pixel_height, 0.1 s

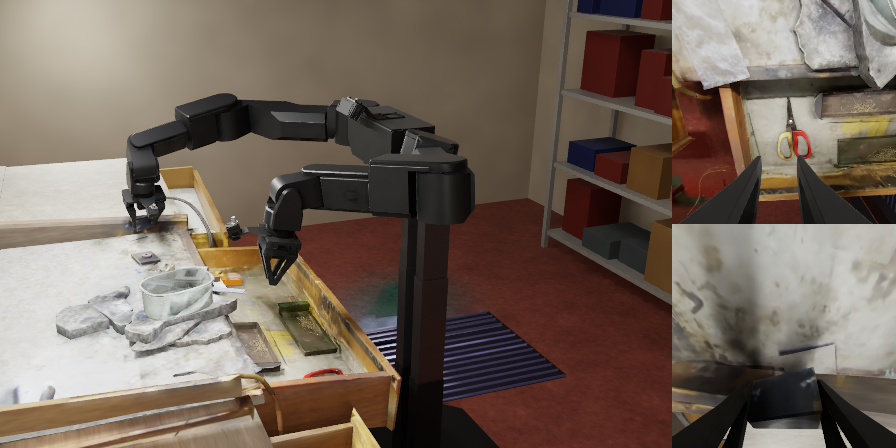R -511 684 1893, -12 96 24, -90 0 -44, 50. L -124 599 1344, -19 98 -6, -28 0 96, 27. Base. Camera 739, 0 34 94, 100 0 0

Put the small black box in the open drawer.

R144214076500501501483 L272277140500500500502
